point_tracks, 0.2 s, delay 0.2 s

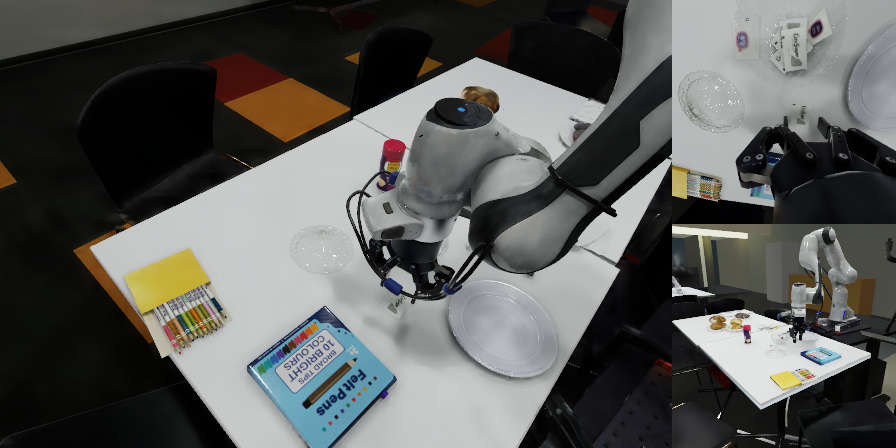R 112 114 682, -7 70 71, 83 44 -35, 58. Camera 597, 7 -70 -71
0: (415.1, 243.3, 0.597)
1: (380.8, 278.0, 0.696)
2: (420.2, 300.2, 0.669)

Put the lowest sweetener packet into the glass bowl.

0: (412.6, 252.5, 0.613)
1: (379.4, 285.1, 0.712)
2: (417.9, 307.1, 0.685)
